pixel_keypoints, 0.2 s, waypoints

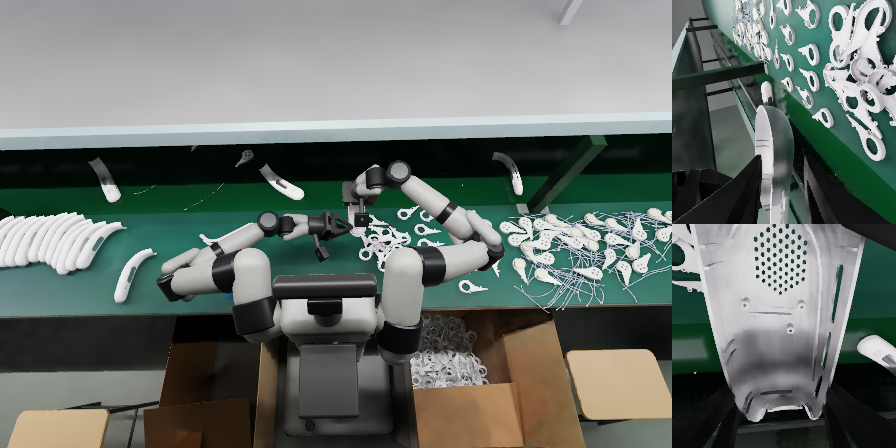R 63 -74 1157, -10 26 96, -99 1 -11, 50. L 36 14 1122, 93 8 37, -37 37 85, 26. Camera 1194, -2 -46 -89

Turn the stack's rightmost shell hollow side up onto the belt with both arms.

R522439567523454559515453566 L459477510482488543492474550
